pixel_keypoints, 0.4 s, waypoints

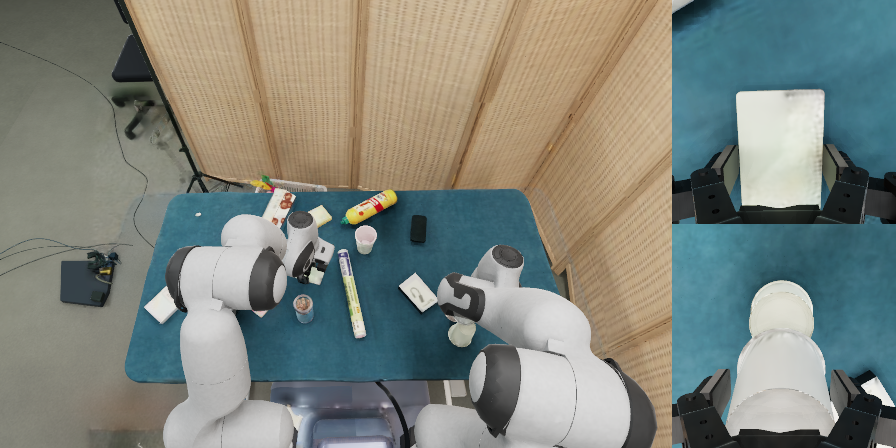R 390 252 1169, 1 55 83, -100 3 -1, 68. L -92 167 1370, 2 55 84, -31 80 -52, 57. Camera 1249, -1 -55 -83

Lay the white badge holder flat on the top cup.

R645601494648625495616627494 L471548499472580507475567491
